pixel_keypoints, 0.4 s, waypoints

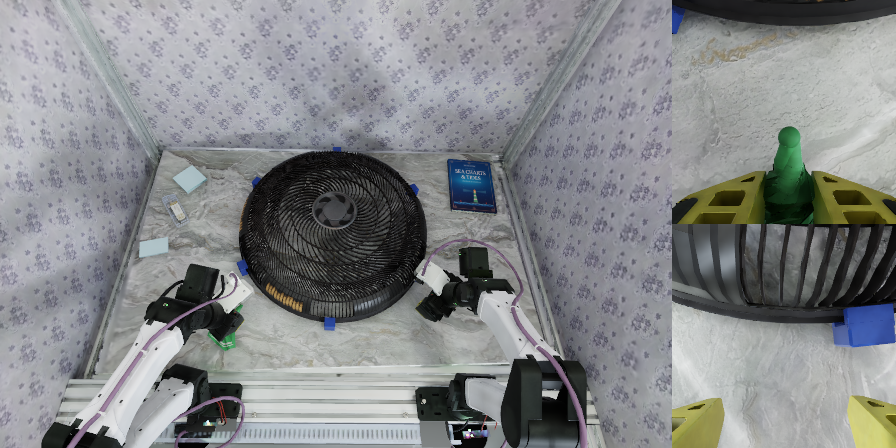R 237 184 964, -37 19 91, 61 -69 39, 63. L -250 222 909, 22 24 95, 76 57 -32, 20. Camera 968, 2 -51 -86

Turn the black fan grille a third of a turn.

R555673410521671435554646424 L370636500400641504395633496
